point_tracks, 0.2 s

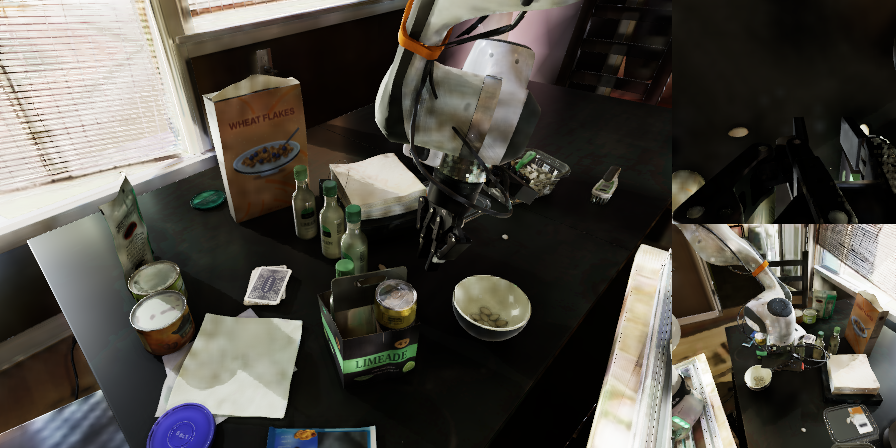R 158 59 693, -16 83 54, 24 56 -79, 31. Camera 541, -4 -81 -59
0: (450.4, 197.9, 0.629)
1: (422.4, 249.3, 0.714)
2: (434.9, 268.2, 0.673)

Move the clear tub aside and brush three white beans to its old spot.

0: (447.3, 211.7, 0.603)
1: (415.4, 264.3, 0.685)
2: (431.7, 284.4, 0.645)
